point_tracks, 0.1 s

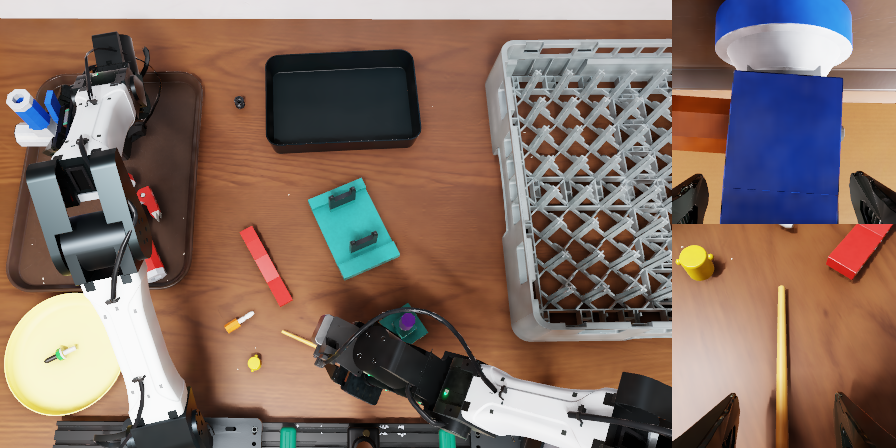R -2 189 842, -64 -3 77, 40 -87 30, 44. L -462 -148 923, -86 17 47, 2 95 -32, 66. Camera 898, 0 -34 -94
0: (391.4, 368.5, 0.750)
1: (325.8, 370.6, 0.833)
2: (342.8, 330.9, 0.852)
10: (103.2, 114.4, 0.866)
11: (50.6, 157.6, 0.909)
12: (58.0, 110.9, 0.936)

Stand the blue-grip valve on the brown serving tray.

0: (391.4, 368.6, 0.750)
1: (325.8, 370.7, 0.833)
2: (342.9, 330.8, 0.852)
10: (104.5, 104.6, 0.847)
11: (51.0, 148.5, 0.891)
12: (57.6, 99.9, 0.916)
